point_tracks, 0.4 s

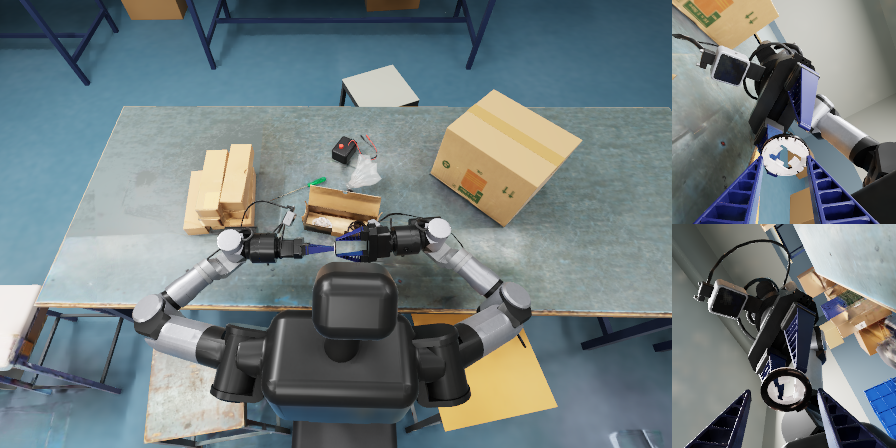R 9 67 1014, -100 4 -1, 3 86 52, 53. L -15 70 1014, 100 -5 2, 2 2 -100, 36. Camera 1112, -2 -49 -87
0: (380.3, 245.2, 1.016)
1: (338.9, 236.6, 0.996)
2: (339.6, 257.2, 1.033)
10: (289.5, 250.2, 1.013)
11: (330.8, 248.9, 0.986)
12: (330.7, 247.2, 1.043)

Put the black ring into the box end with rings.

0: (379.6, 245.5, 1.016)
1: (338.1, 237.3, 0.997)
2: (338.9, 257.3, 1.033)
10: (289.5, 250.2, 1.012)
11: (330.8, 248.8, 0.990)
12: (330.8, 247.3, 1.039)
